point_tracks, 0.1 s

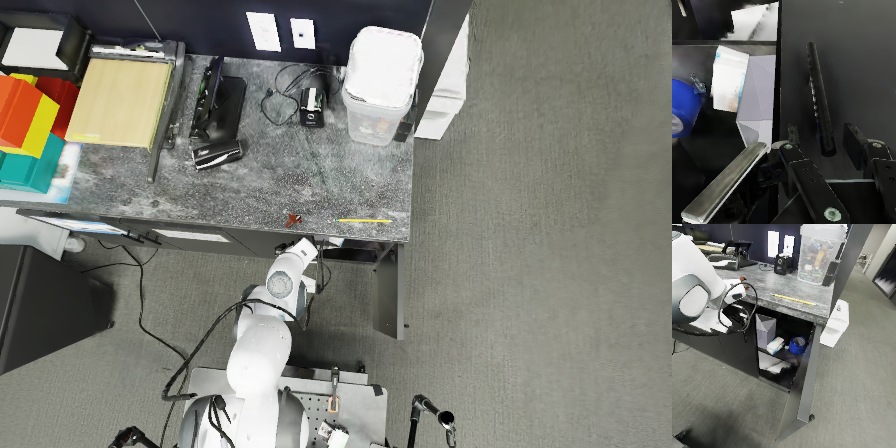R -130 74 1206, 4 -24 97, -100 -6 3, 39. Camera 1039, 0 -25 -97
0: (293.8, 256.0, 1.090)
1: (307.6, 245.3, 1.205)
2: (290.8, 244.3, 1.207)

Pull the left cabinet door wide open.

0: (293.8, 255.4, 1.100)
1: (307.5, 245.6, 1.216)
2: (290.8, 244.2, 1.218)
